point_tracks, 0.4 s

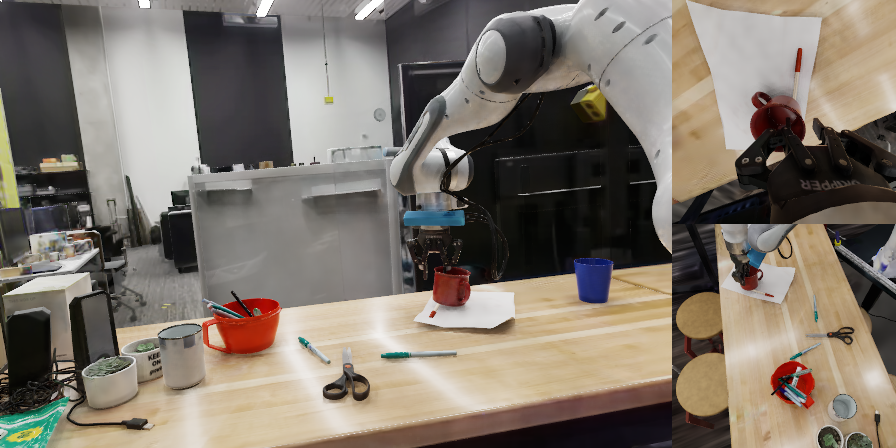R 251 131 1084, 5 99 12, -94 1 34, 40. Camera 354, -7 -99 -12
0: (434.0, 228.8, 1.070)
1: (447.4, 276.1, 1.074)
2: (423.0, 275.3, 1.095)

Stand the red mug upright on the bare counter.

0: (434.0, 228.8, 1.070)
1: (439.2, 275.8, 1.081)
2: (431.1, 275.6, 1.088)
